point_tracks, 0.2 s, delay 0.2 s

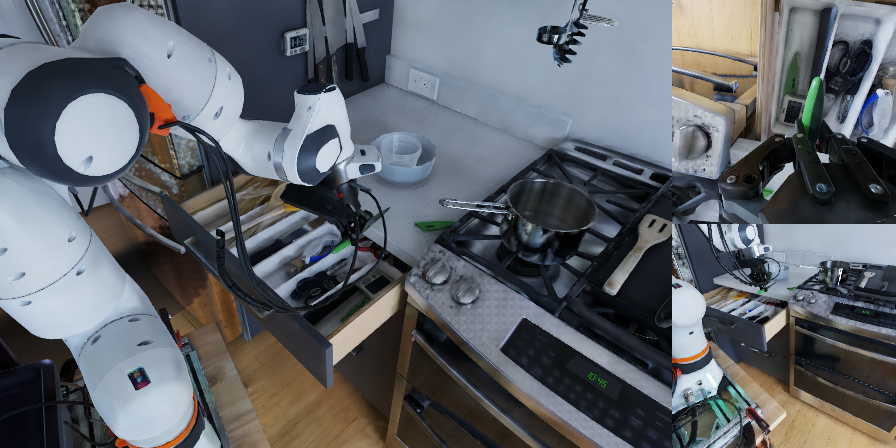R 31 28 972, 19 74 64, -75 -31 58, 21. Camera 720, -1 -75 -66
0: (340.1, 193.2, 0.895)
1: (357.7, 240.3, 0.960)
2: (343.1, 234.2, 0.984)

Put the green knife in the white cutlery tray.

0: (318.7, 228.2, 0.876)
1: (336.8, 272.5, 0.944)
2: (330.2, 268.9, 0.957)
